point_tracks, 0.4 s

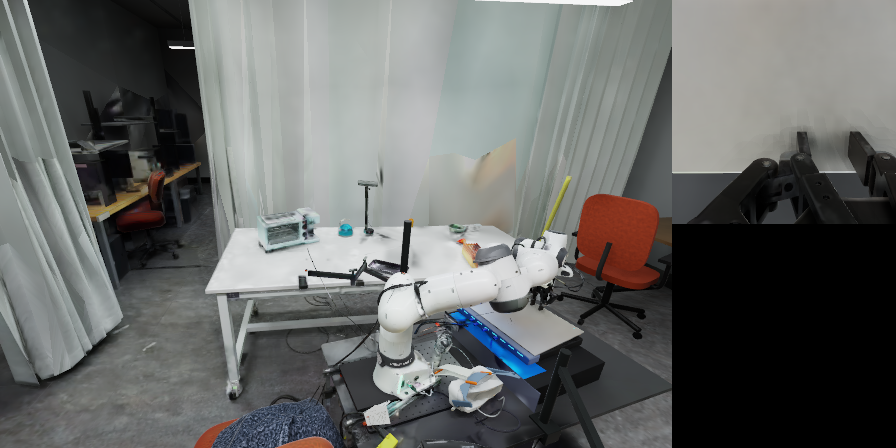R 879 356 1372, -1 94 33, -36 -31 88, 35. Camera 926, 0 -94 -34
0: (543.2, 281.1, 1.332)
1: (542.9, 308.7, 1.348)
2: (531.3, 301.9, 1.396)

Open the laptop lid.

0: (542.9, 282.4, 1.336)
1: (542.6, 309.8, 1.353)
2: (531.1, 303.0, 1.400)
